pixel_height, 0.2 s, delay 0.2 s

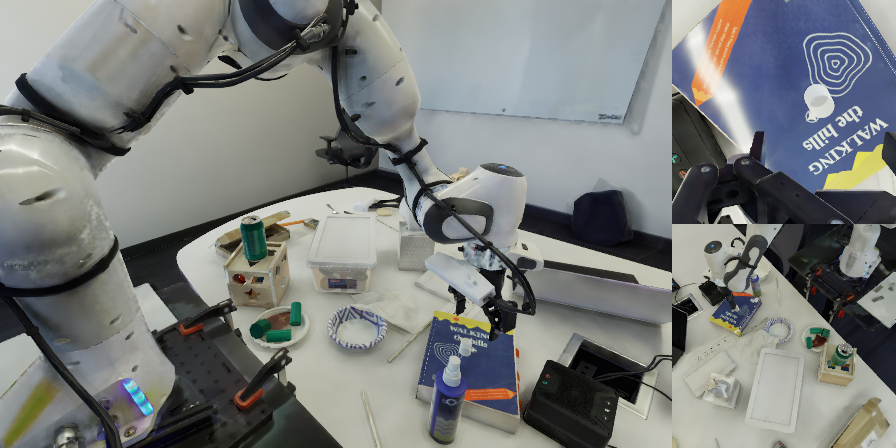R 282 506 531, 2 100 0, -44 1 90, 85. Camera 626, -1 44 90, 100 3 0

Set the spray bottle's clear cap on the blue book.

R473309167500500503502
